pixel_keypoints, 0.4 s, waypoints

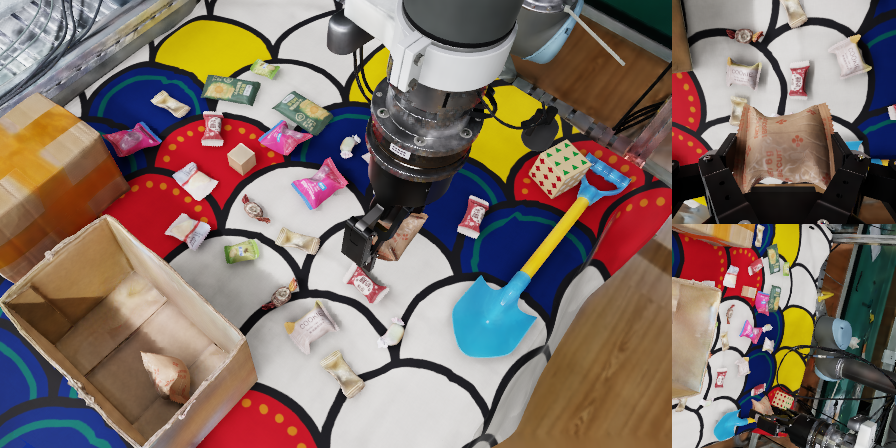R 58 17 624, -8 54 84, 67 -60 44, 77. Camera 744, 4 -49 -87

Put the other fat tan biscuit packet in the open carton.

R361513371330669373410571395
